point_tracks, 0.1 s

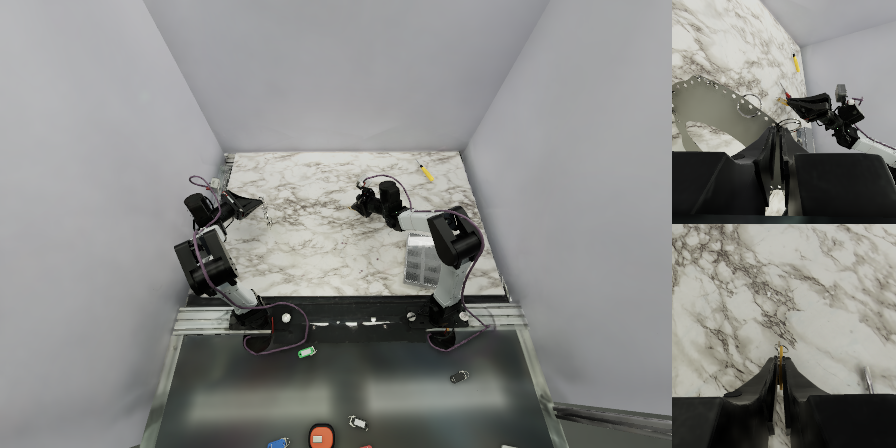R 73 -76 1056, -74 -28 62, 60 -69 40, 3. L -283 -81 947, 63 -60 50, 35 -35 -87, 3. Camera 952, 0 -50 -87
0: (379.4, 212.7, 0.982)
1: (352.6, 206.9, 1.052)
2: (355.9, 203.1, 1.061)
10: (229.3, 221.3, 0.887)
11: (257.5, 200.2, 0.937)
12: (256.9, 202.9, 0.956)

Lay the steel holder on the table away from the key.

0: (379.4, 212.7, 0.982)
1: (352.8, 206.6, 1.052)
2: (355.7, 203.3, 1.060)
10: (230.0, 221.3, 0.889)
11: (258.1, 200.5, 0.940)
12: (257.5, 202.8, 0.957)
